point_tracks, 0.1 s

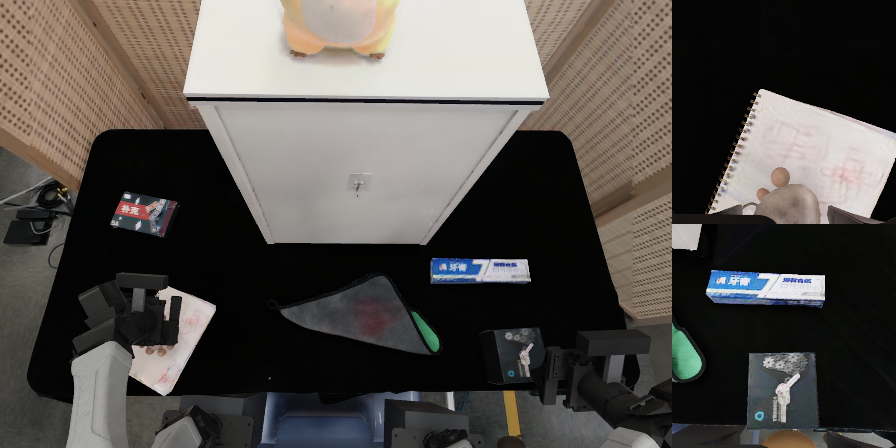R 399 275 661, -4 -21 98, 100 -3 3, 74. L -402 244 825, -8 2 100, 99 8 7, 74. Camera 901, 1 -37 -93
0: (606.6, 425.0, 0.543)
1: (530.6, 376.5, 0.659)
2: (581.3, 374.2, 0.662)
10: (133.5, 348.5, 0.706)
11: (180.1, 332.6, 0.829)
12: (137.4, 330.1, 0.822)

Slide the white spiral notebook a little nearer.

0: (606.5, 425.0, 0.543)
1: (530.7, 376.5, 0.659)
2: (581.2, 374.3, 0.662)
10: (133.4, 348.5, 0.706)
11: (179.9, 332.6, 0.829)
12: (137.4, 330.1, 0.822)
